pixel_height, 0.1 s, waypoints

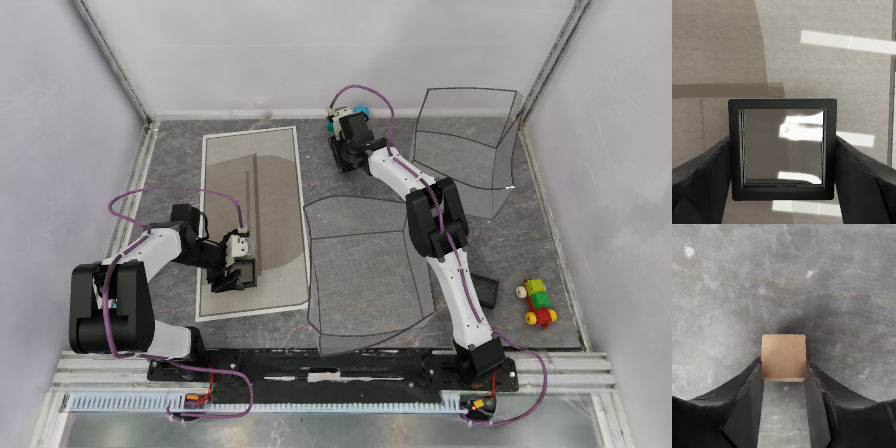R 13 933 723, -30 71 64, 90 -1 43, 29. L -238 935 390, 70 71 7, 12 -2 -99, 69. Camera 966, -1 87 49, 100 1 0

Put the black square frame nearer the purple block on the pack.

R345164032498500499525 L241274035500500500513
